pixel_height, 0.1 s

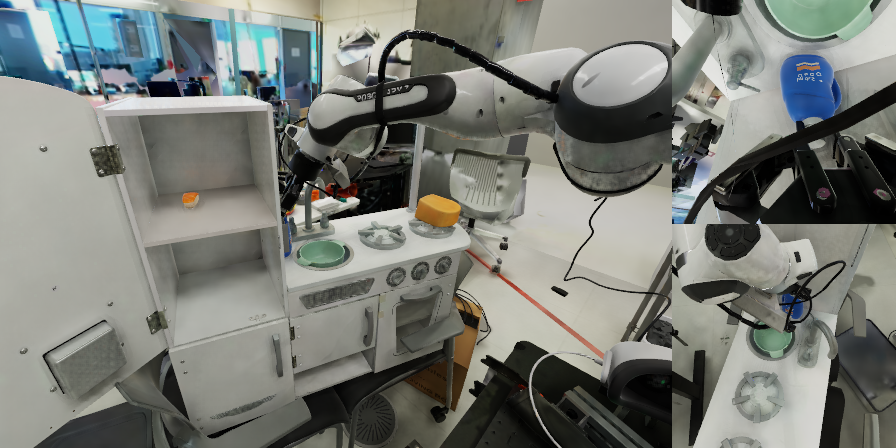R -138 309 713, -50 87 -2, 4 0 -100, 25. Camera 426, 0 43 90, 100 0 0

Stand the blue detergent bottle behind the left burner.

R283203142500500500476
